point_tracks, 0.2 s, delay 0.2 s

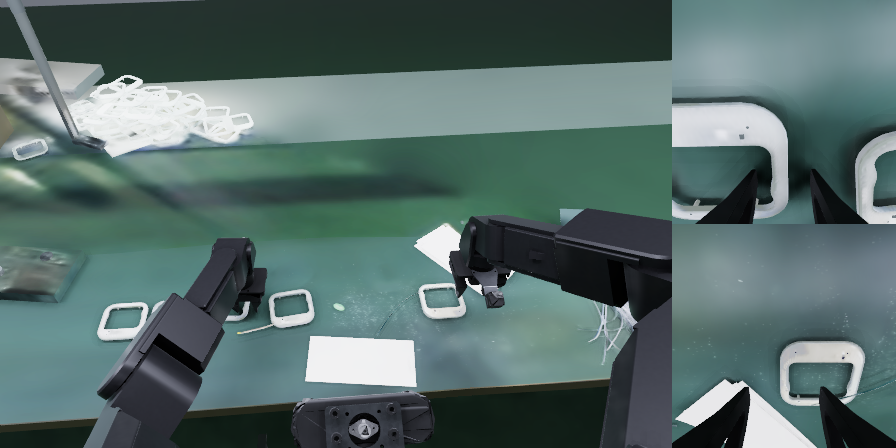R 274 136 975, 1 72 69, -100 6 -5, 49. L -192 178 1037, 2 72 69, 100 -1 -2, 38. Camera 858, -1 -72 -69
0: (483.1, 250.6, 0.892)
1: (488.0, 289.9, 0.976)
2: (454.5, 292.2, 0.973)
10: (237.8, 270.1, 0.954)
11: (260.2, 306.6, 1.036)
12: (233.6, 306.8, 1.038)

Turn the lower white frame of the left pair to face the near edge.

0: (483.0, 250.7, 0.892)
1: (488.1, 289.9, 0.976)
2: (454.4, 292.2, 0.973)
10: (237.6, 270.0, 0.954)
11: (259.1, 306.6, 1.037)
12: (233.6, 306.7, 1.038)
